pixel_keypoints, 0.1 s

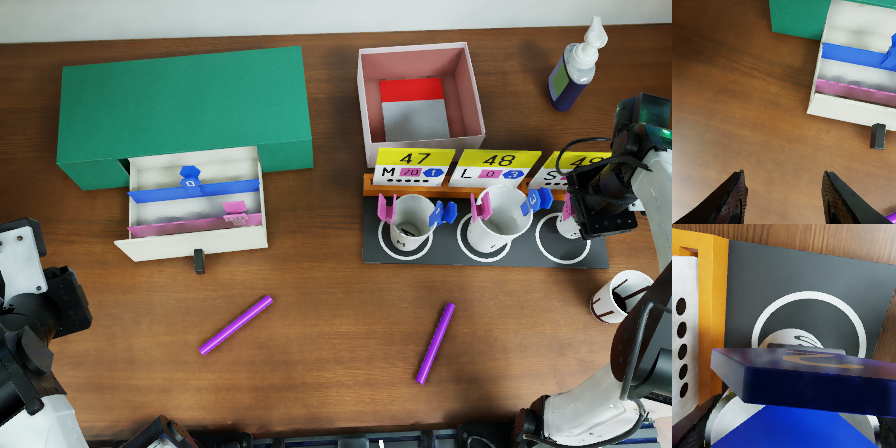R 386 -14 872, 8 26 96, 14 95 -27, 62. L -337 70 671, -21 -28 94, 95 -30 12, 36. Camera 897, 1 -36 -93

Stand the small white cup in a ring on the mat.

R765461533731472528744538523 L190655500247575501196599500
